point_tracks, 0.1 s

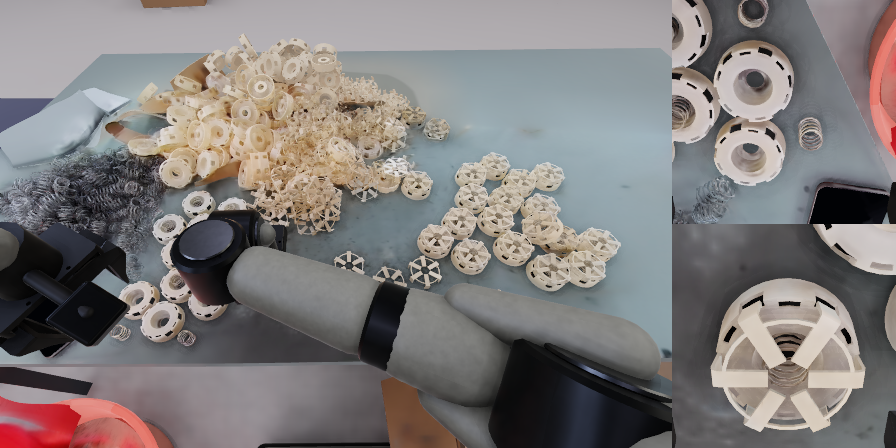R -110 94 509, 1 56 83, -3 -83 56, 75. L -294 97 366, 1 56 83, -46 73 -50, 78. Camera 538, 0 -57 -82
0: (253.6, 243.8, 0.410)
1: (267.9, 307.9, 0.482)
2: (272.9, 255.1, 0.536)
10: (1.5, 257.6, 0.267)
11: (55.3, 342.2, 0.341)
12: (125.3, 271.8, 0.390)

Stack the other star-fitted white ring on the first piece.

0: (254.9, 246.6, 0.425)
1: (267.1, 310.2, 0.495)
2: (273.4, 257.0, 0.552)
10: (1.6, 257.5, 0.267)
11: (54.8, 342.6, 0.341)
12: (125.6, 271.5, 0.390)
